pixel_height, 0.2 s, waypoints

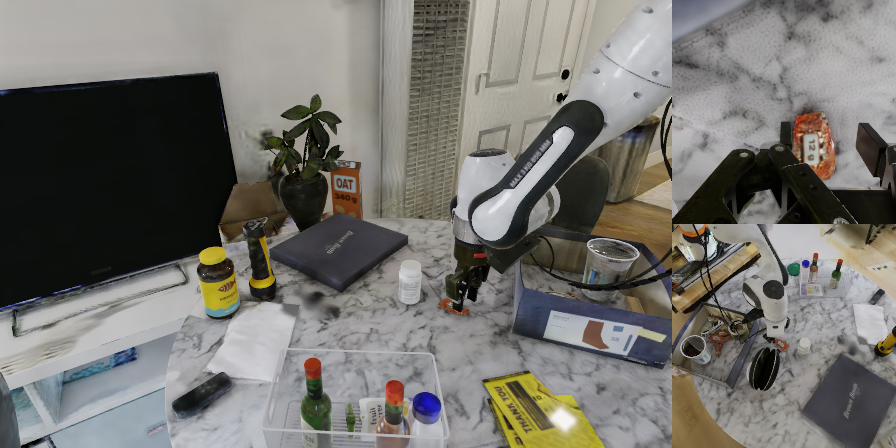R 273 568 713, 0 100 -1, -76 -1 -65, 53. Camera 606, -1 45 89, 100 3 0

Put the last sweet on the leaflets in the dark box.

R462307017501498500499
